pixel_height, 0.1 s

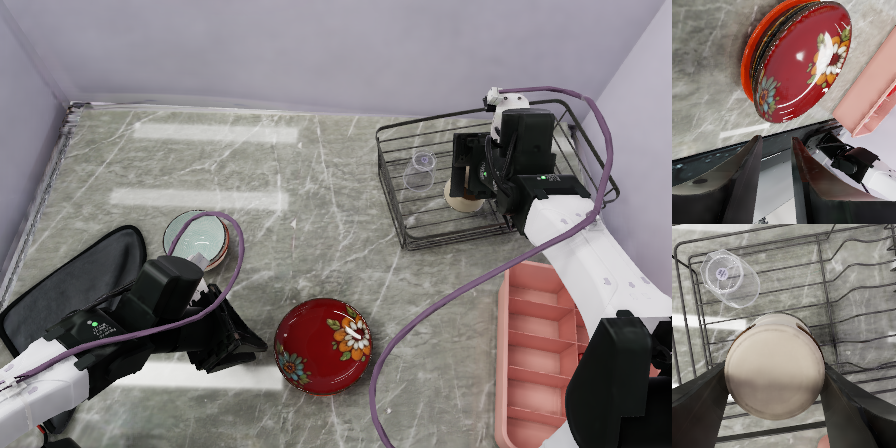R 247 661 471, -3 64 76, 100 0 5, 68. L -112 707 193, 56 78 29, 69 -63 37, 26. Camera 827, 2 87 49, 100 -2 0

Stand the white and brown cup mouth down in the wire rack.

R468187120480500500459 L270355087502498496499
